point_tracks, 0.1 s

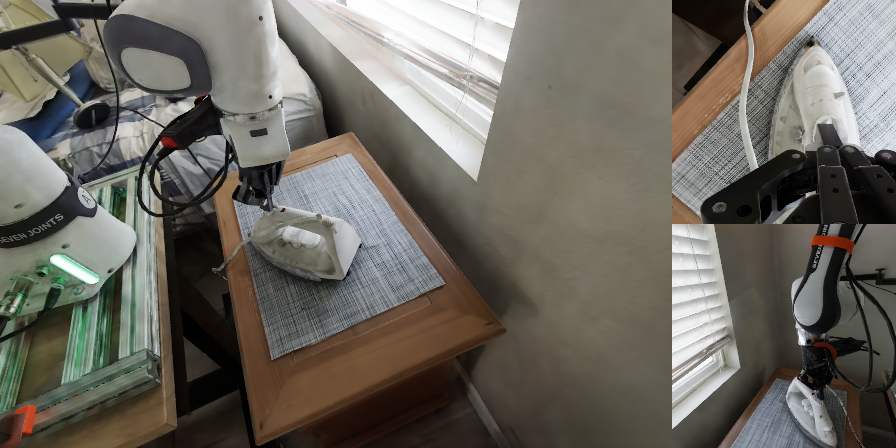R -125 -36 586, -5 59 80, 40 -73 56, 0. Camera 542, -14 -65 -75
0: (256.5, 152.5, 0.489)
1: (263.3, 207.9, 0.580)
2: (269.2, 200.2, 0.591)

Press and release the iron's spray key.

0: (257.9, 152.9, 0.498)
1: (264.4, 207.5, 0.589)
2: (270.2, 199.8, 0.600)
